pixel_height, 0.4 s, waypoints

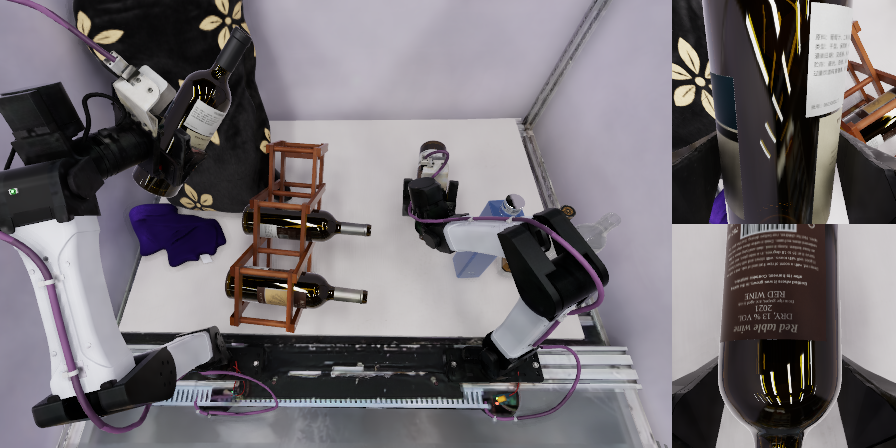R 221 791 514, 22 48 85, 98 -13 -18, 75. L -266 427 408, 48 36 80, 76 27 -59, 75. Camera 853, -3 87 49, 100 3 0

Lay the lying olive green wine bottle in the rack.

R411182125489455496460 L183138426500500500459
